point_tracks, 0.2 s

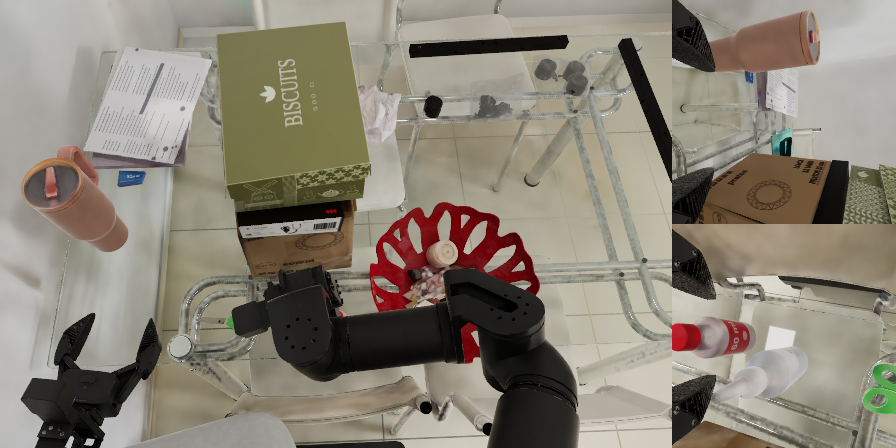R 1 186 996, 20 35 92, -26 -88 39, 75. L -349 146 863, 9 -75 65, 100 8 -4, 92. Camera 1053, 0 -40 -92
0: (322.5, 309.4, 0.886)
1: (343.4, 346.2, 0.977)
2: (330.3, 298.3, 1.015)
10: (96.4, 382.0, 0.785)
11: (158.1, 315.9, 0.861)
12: (91.3, 309.8, 0.866)

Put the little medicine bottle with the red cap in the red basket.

0: (324.0, 309.9, 0.893)
1: (344.5, 346.4, 0.984)
2: (331.8, 299.4, 1.021)
